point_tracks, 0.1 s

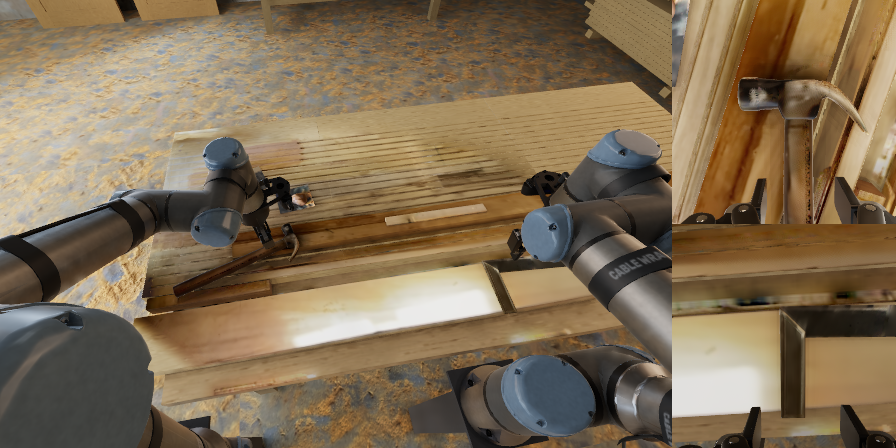R 439 69 716, 1 58 81, 99 -9 5, 56. L -186 37 830, 6 53 84, 47 73 -50, 50. Camera 803, -1 -56 -83
0: (556.1, 223.3, 0.619)
1: (510.8, 255.4, 0.714)
2: (542.7, 252.3, 0.718)
10: (253.7, 212.3, 0.729)
11: (271.1, 247.8, 0.813)
12: (261.8, 228.1, 0.847)

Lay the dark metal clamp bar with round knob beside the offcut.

0: (556.1, 223.4, 0.619)
1: (510.9, 255.4, 0.714)
2: (542.5, 252.3, 0.718)
10: (254.4, 214.2, 0.732)
11: (271.6, 249.5, 0.816)
12: (262.4, 229.8, 0.850)
